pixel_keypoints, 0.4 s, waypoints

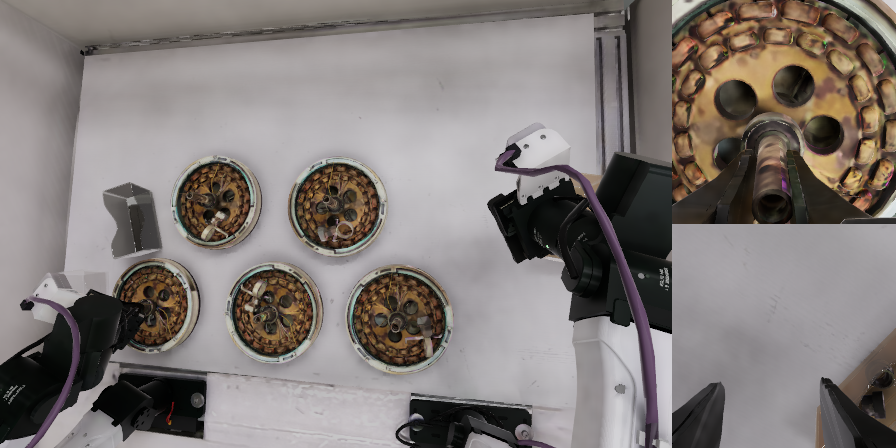R 257 -12 517, -13 -39 91, 85 -52 -11, 45. L -378 158 670, -31 -32 90, 65 -75 -5, 14. Camera 698, -19 -9 -98

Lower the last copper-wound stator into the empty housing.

R740545498657505499701467498 L282694505301627506295639505
